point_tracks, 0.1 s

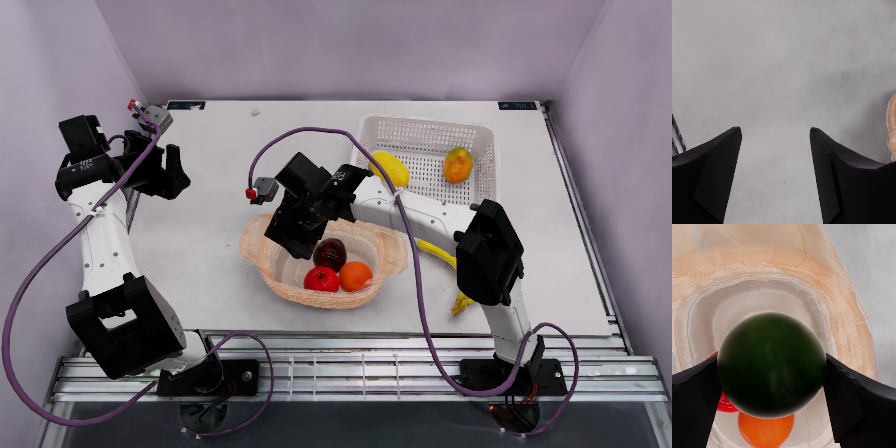R -75 30 930, -49 30 82, 31 -82 49, 74. L -325 -98 882, 35 -32 88, 91 34 -24, 59. Camera 933, -2 -52 -85
0: (327.4, 220.5, 0.832)
1: (292.2, 257.2, 0.907)
2: (307.7, 219.9, 0.952)
10: (126.7, 190.1, 0.776)
11: (189.3, 181.1, 0.872)
12: (156.7, 168.6, 0.891)

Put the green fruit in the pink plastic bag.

0: (323.7, 228.2, 0.852)
1: (289.9, 257.8, 0.931)
2: (300.5, 231.5, 0.964)
10: (126.6, 190.1, 0.776)
11: (189.3, 181.1, 0.872)
12: (156.6, 168.5, 0.891)
